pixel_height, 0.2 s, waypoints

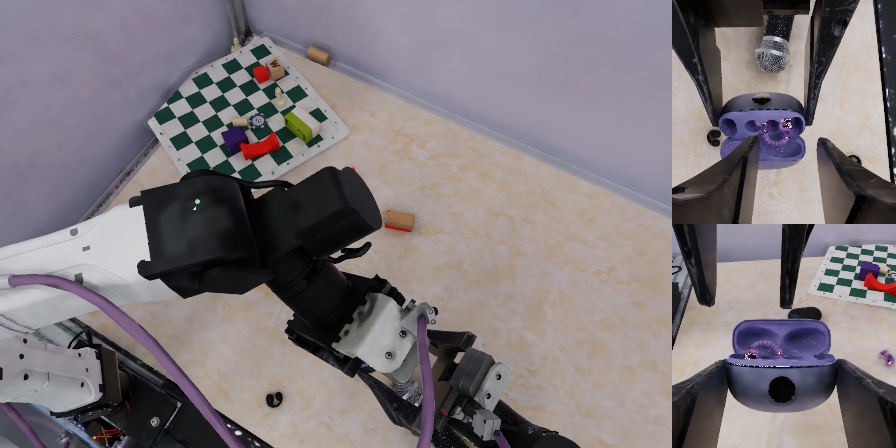R 58 545 68, -81 -11 57, 58 1 82, 65. L 28 497 68, 59 68 -44, -58 -2 -81, 34. Camera 753, 1 92 40, 100 -1 0

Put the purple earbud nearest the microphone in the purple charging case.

R380350209500500500459 L355343256501501499499
